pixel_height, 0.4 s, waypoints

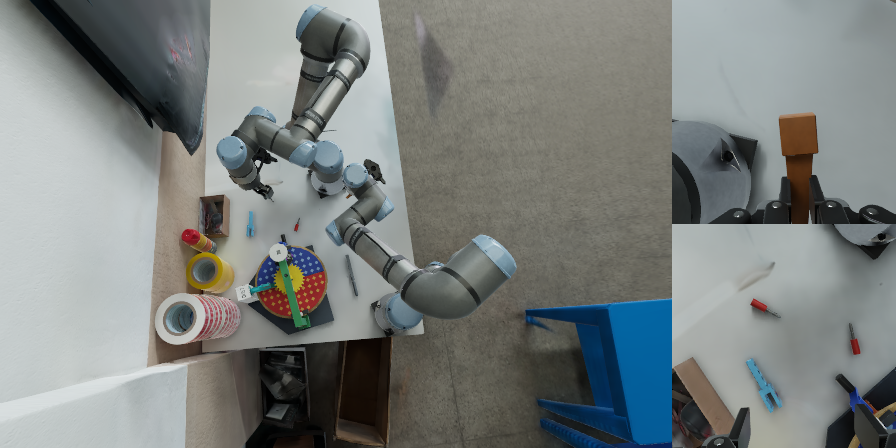R -271 1159 430, 1 100 0, 90 -1 -44, 74. L 76 1309 493, 6 98 20, 62 12 -78, 15. Camera 1429, 0 96 26, 100 0 0

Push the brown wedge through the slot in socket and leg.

R257192270500500500501 L351197155507506498485
